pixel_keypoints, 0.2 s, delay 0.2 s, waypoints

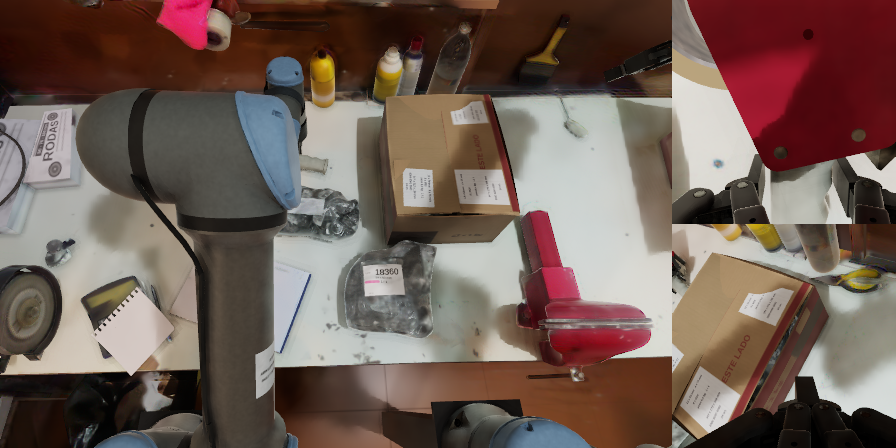R 534 -289 719, -51 11 85, 80 -30 52, 0. L -112 -179 1045, -2 44 90, 15 -89 44, 48. Camera 890, 2 -44 -90

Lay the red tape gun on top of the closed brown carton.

R854229500772278498778277502 L456352471461390466459402483
